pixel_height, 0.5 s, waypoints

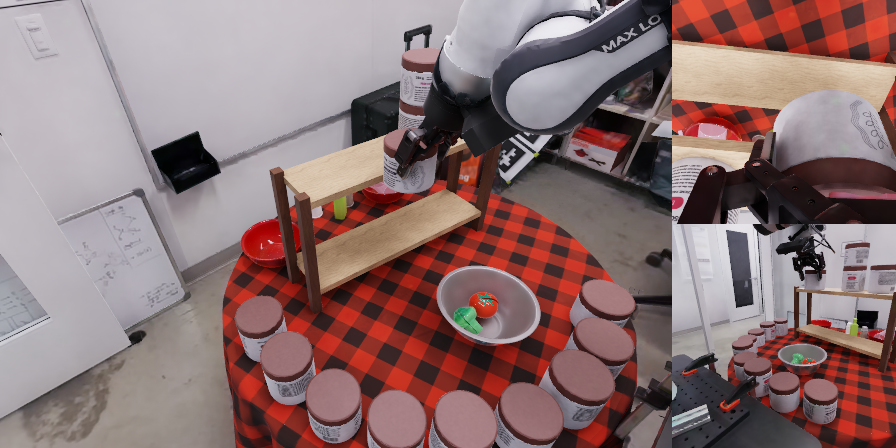R 127 369 606, -21 93 29, -81 0 -59, 86. Camera 720, -3 63 78, 100 5 0

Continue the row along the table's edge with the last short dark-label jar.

R513193273502477503459
